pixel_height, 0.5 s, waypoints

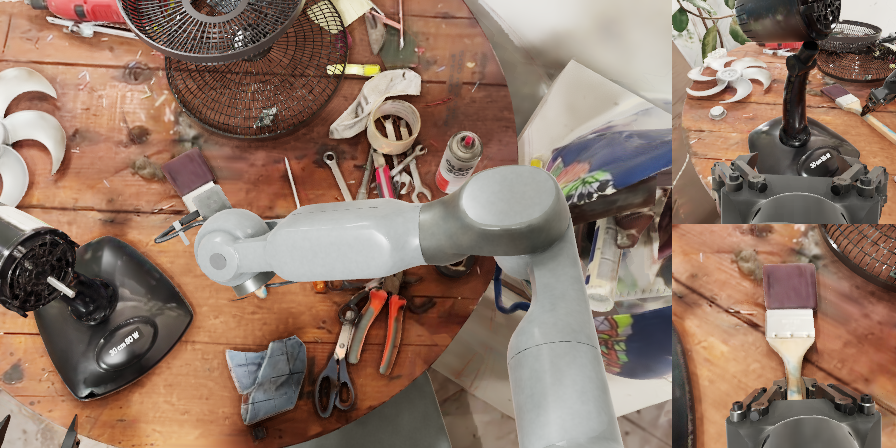R -186 1185 327, -21 93 31, 84 0 54, 18. L -384 1001 24, 2 58 82, 100 -3 0, 89. Camera 1202, 0 96 28, 100 0 0

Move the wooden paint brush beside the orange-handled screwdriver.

R231228042501500501482
